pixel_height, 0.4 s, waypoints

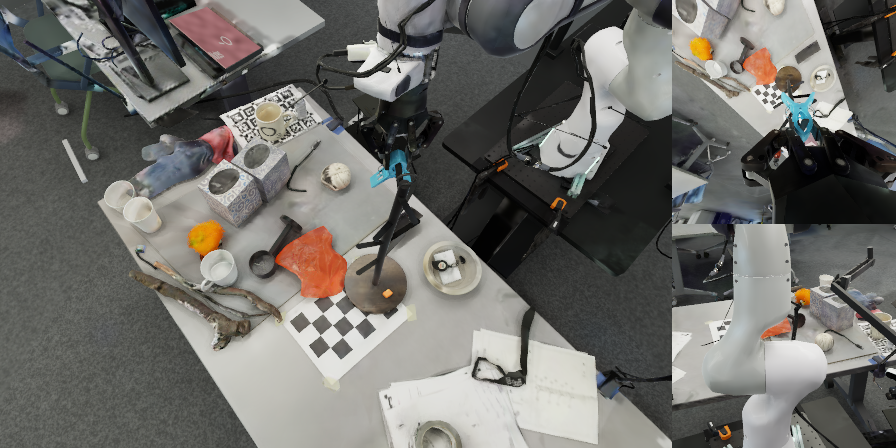R 106 621 448, 3 97 -24, 99 -1 11, 33. Camera 1128, 0 89 46, 100 0 0

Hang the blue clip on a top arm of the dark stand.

R396161507501500500473
